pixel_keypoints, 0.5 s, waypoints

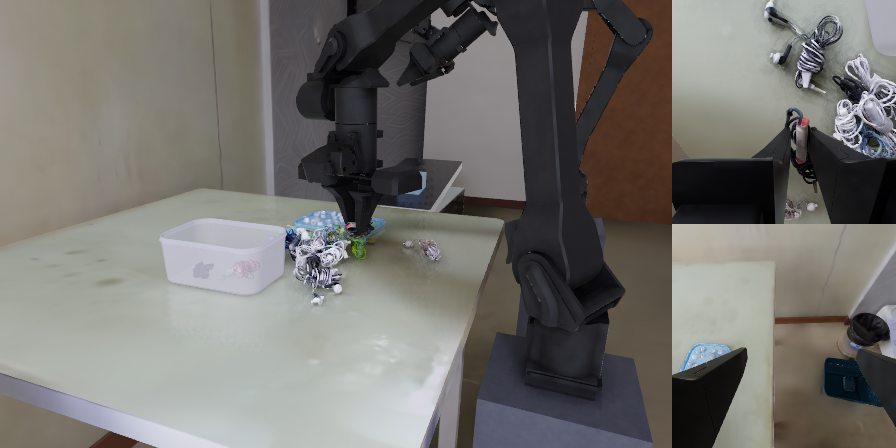R 162 -318 1098, -69 53 50, 43 -25 87, 86. L 30 2 706, 1 96 27, -71 -18 68, 11. Camera 280, 0 -96 -28

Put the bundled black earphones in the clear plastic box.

R615231500 L416346497411472494426475511
